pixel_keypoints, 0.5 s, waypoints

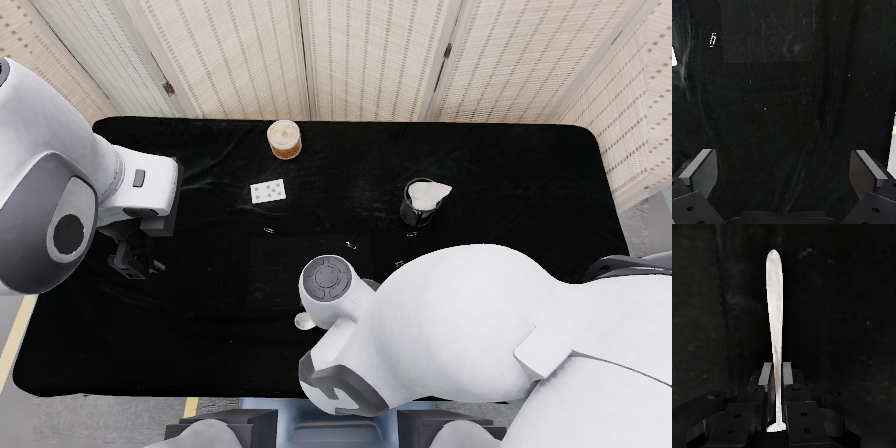R -7 210 804, 2 41 91, 1 91 -41, 5. L -265 21 563, 1 37 93, 0 93 -37, 85. Camera 849, -1 -41 -91

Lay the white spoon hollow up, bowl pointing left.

R494629506496638504496651507
